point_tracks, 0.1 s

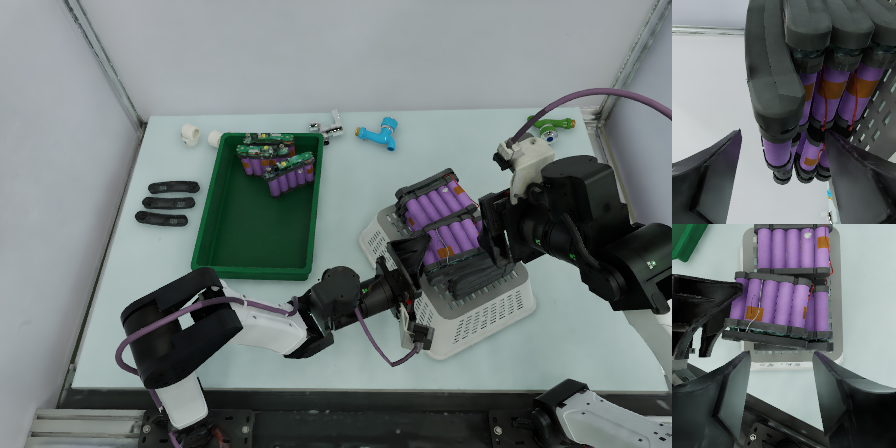R 236 10 741, -30 -25 92, 90 -39 19, 50. L 150 54 881, 92 -34 20, 4 60 80, 67. Camera 963, -6 -54 -84
0: (557.7, 256.1, 0.631)
1: (479.1, 240.5, 0.735)
2: (520.0, 221.3, 0.748)
10: (360.0, 280.6, 0.856)
11: (421.3, 268.8, 0.916)
12: (426.1, 240.8, 0.846)

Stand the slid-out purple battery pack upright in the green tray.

0: (557.9, 256.2, 0.631)
1: (479.1, 240.5, 0.735)
2: (519.9, 221.3, 0.748)
10: (360.5, 279.4, 0.855)
11: (422.5, 267.6, 0.913)
12: (426.9, 239.6, 0.842)
